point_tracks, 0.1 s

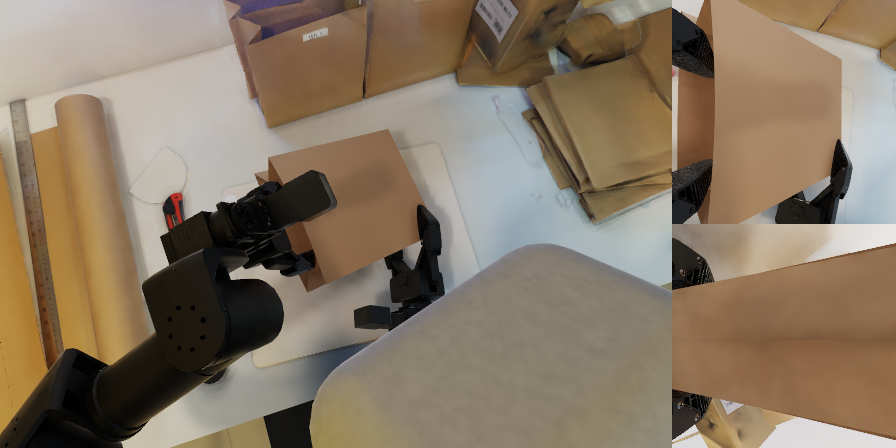R 131 -19 871, -7 -94 34, 54 -32 -78, 69. L -55 4 740, 34 -4 94, 40 91 -10, 81. Camera 909, 0 -27 -96
0: (415.2, 277.3, 0.830)
1: (391.7, 221.7, 0.906)
2: (423.4, 205.3, 0.837)
10: (263.7, 231.0, 0.628)
11: (313.6, 256.0, 0.735)
12: (288.2, 197.6, 0.746)

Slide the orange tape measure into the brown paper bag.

0: (415.2, 277.1, 0.830)
1: (398.7, 217.8, 0.889)
2: (415.6, 209.1, 0.853)
10: (264.5, 231.0, 0.629)
11: (314.2, 256.0, 0.736)
12: (288.8, 197.6, 0.747)
